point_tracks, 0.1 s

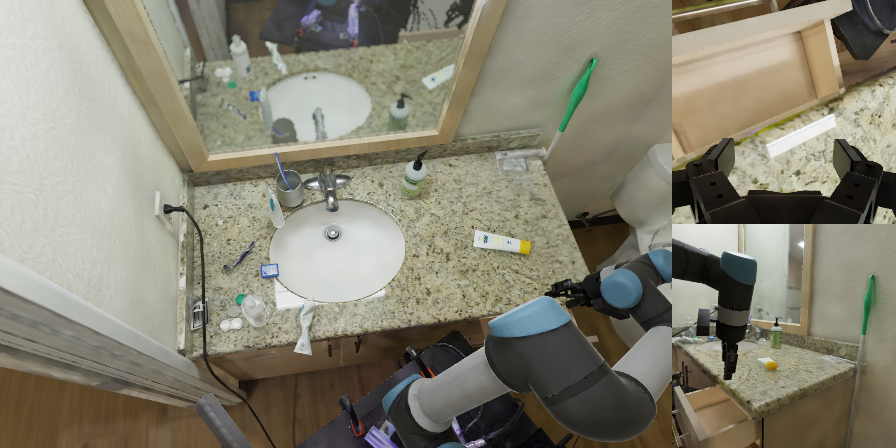R 618 211 1192, -41 42 81, -90 -33 -28, 72. Camera 1213, 0 -45 -89
0: (598.2, 287.2, 1.095)
1: (571.5, 304.9, 1.205)
2: (546.5, 295.5, 1.179)

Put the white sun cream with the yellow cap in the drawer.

0: (597.7, 284.9, 1.096)
1: (571.3, 301.9, 1.207)
2: (546.3, 294.0, 1.180)
